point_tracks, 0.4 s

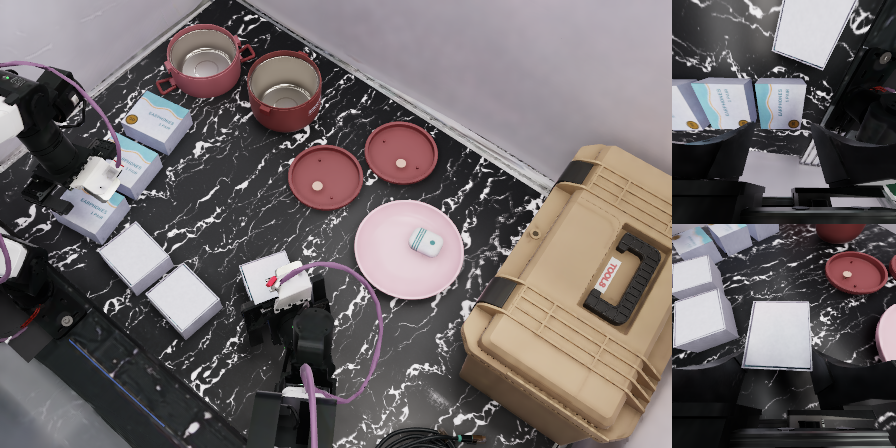R -102 129 1149, -40 -62 67, 91 -34 24, 84. L -450 -60 1170, 24 57 78, -47 78 -42, 91. Camera 1131, 3 -45 -89
0: (302.3, 351.5, 1.068)
1: (247.8, 310.3, 1.137)
2: (304.5, 288.2, 1.161)
10: (37.4, 143.9, 1.076)
11: (57.4, 214.2, 1.146)
12: (97.6, 166.1, 1.193)

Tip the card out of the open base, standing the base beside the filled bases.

0: (280.7, 320.5, 1.070)
1: (221.4, 277.8, 1.116)
2: (274.4, 258.1, 1.156)
10: (35.9, 142.4, 1.070)
11: (56.4, 213.1, 1.141)
12: (97.0, 164.0, 1.187)
